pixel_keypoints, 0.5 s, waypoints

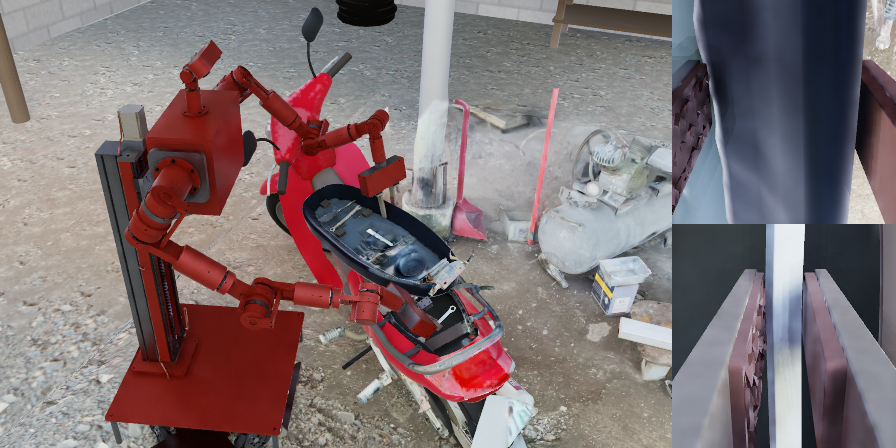R 279 281 1827, 65 39 65, 42 52 -74, 10. L 178 -44 2190, 20 86 48, 78 -43 45, 39. Camera 1937, 0 -83 -56

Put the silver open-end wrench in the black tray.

R579636509601651506605659511 L547433500555479496550482504
